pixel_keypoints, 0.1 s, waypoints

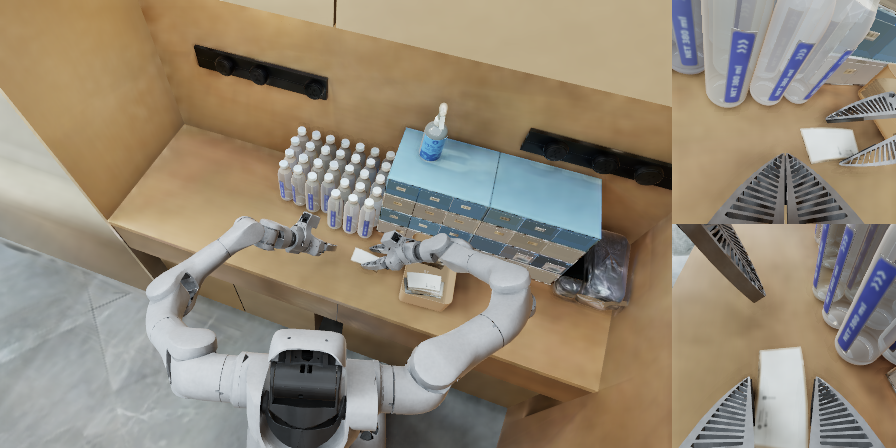R 121 123 1511, -61 14 78, 45 -75 49, 67. L -7 85 1492, 58 17 80, 75 27 -60, 0. Camera 1351, 3 -54 -84

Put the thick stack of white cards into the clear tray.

R556546500529561503537539497 L477529500500536500496534500
